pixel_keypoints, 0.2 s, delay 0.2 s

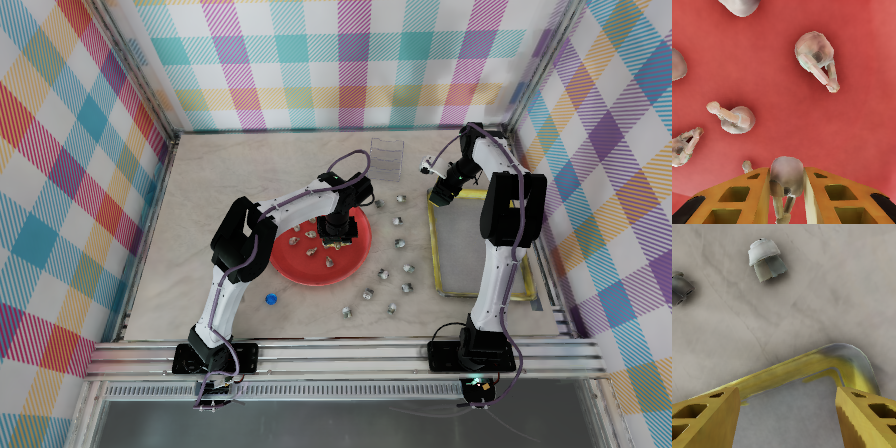R 290 -89 1066, -34 41 85, 42 -74 52, 51. L 4 50 1006, 2 51 86, 100 -6 2, 17. Camera 946, -2 -50 -86

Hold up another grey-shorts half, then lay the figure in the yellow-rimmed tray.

R597419536568463528569430525 L451531407463561419456557423
